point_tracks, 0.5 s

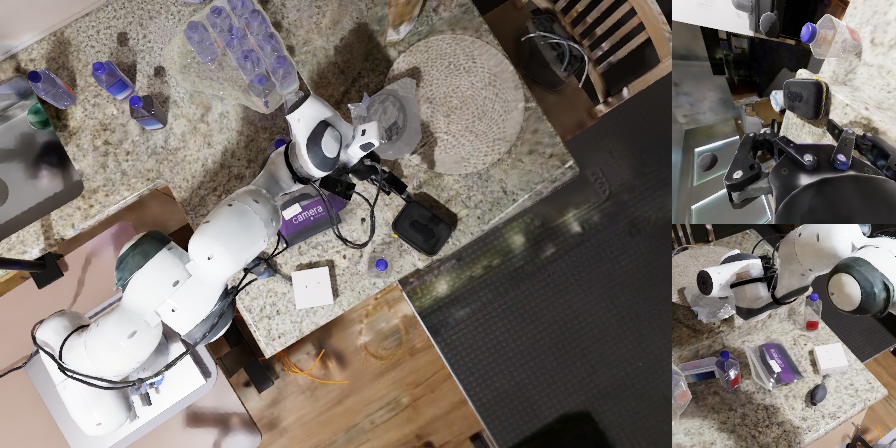R 154 -65 1353, 69 54 49, -42 -24 87, 88. Camera 1570, 0 -11 -99
0: (367.5, 167.1, 1.295)
1: (413.3, 201.5, 1.306)
2: (389.4, 192.3, 1.400)

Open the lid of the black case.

0: (375.7, 162.7, 1.306)
1: (421.7, 196.8, 1.311)
2: (398.1, 189.9, 1.407)
